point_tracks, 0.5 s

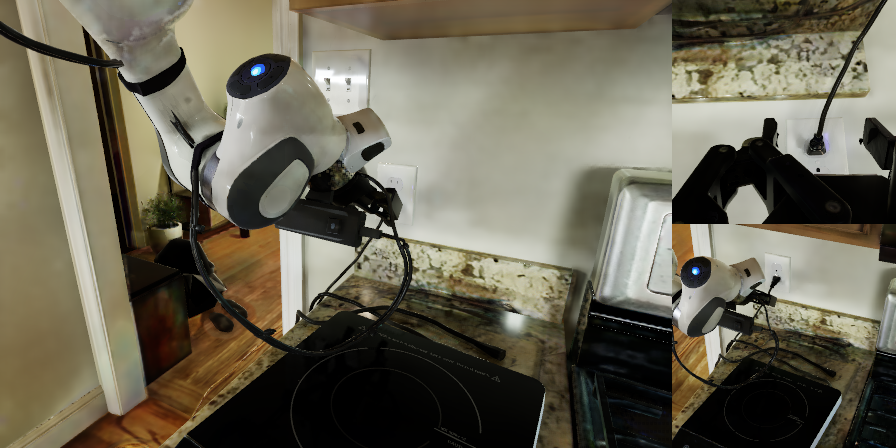R 60 -13 666, 40 40 82, -84 -19 51, 65. Camera 386, 1 -95 -32
0: (343.9, 182.3, 0.567)
1: (393.4, 221.2, 0.644)
2: (349.5, 212.3, 0.687)

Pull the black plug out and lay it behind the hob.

0: (367.0, 186.1, 0.630)
1: (403.9, 214.2, 0.719)
2: (369.3, 209.1, 0.750)
